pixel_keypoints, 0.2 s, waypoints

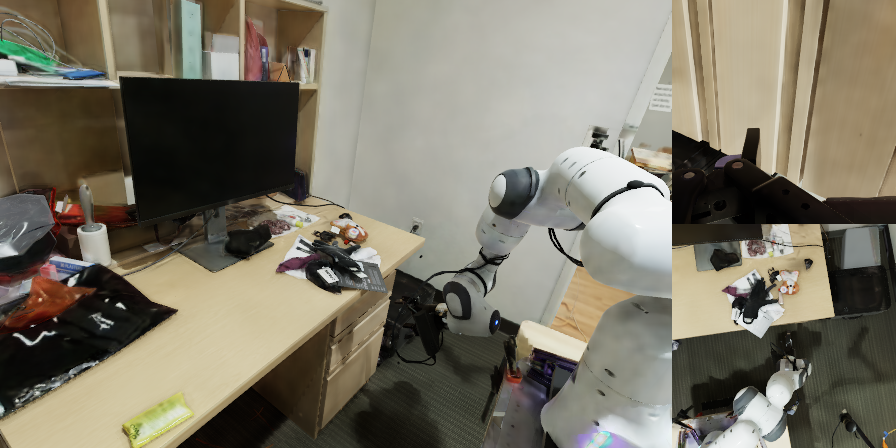R 221 309 1280, -64 11 76, -34 -93 -15, 87. Camera 603, 11 -90 -42

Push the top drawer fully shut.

R592640497568658496558613494
